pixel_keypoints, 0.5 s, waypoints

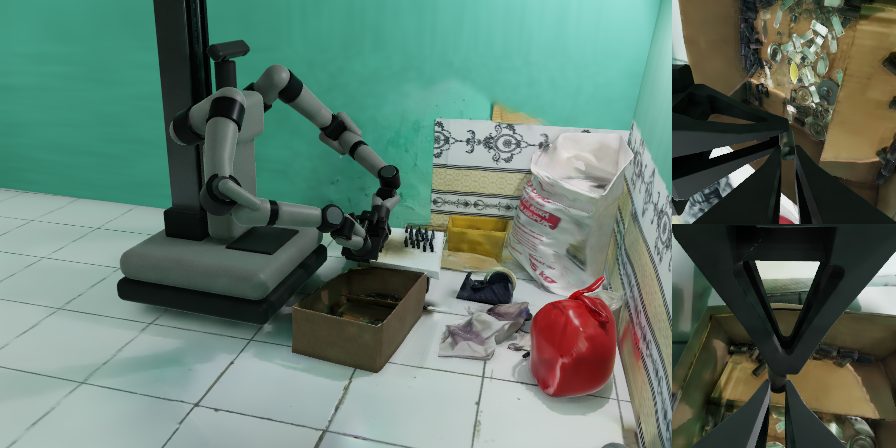R 90 100 1868, 24 44 86, 94 11 -32, 9. L 103 79 1886, -22 91 -35, 25 40 88, 8. Camera 918, 0 -94 -34

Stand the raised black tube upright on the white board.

R523526500525551501538554499 L544485500536543498535539502
